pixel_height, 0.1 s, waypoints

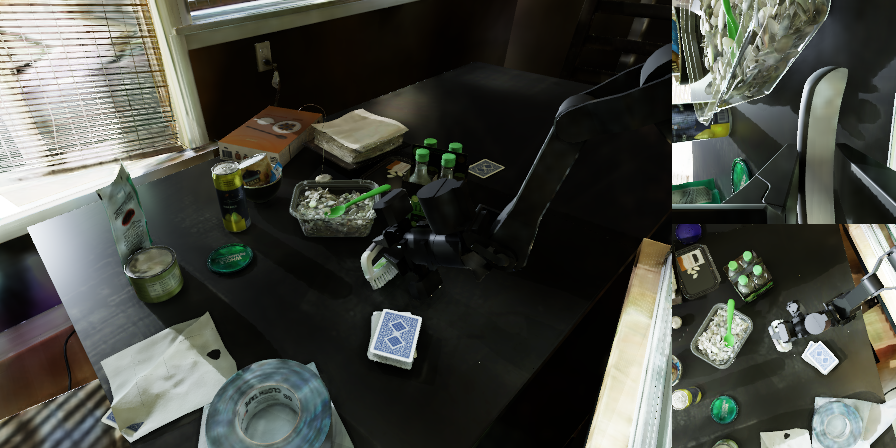R 64 469 574, -61 46 64, 38 88 -28, 12. Camera 532, -2 59 81, 100 3 0

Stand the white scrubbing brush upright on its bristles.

R386246063499499501535
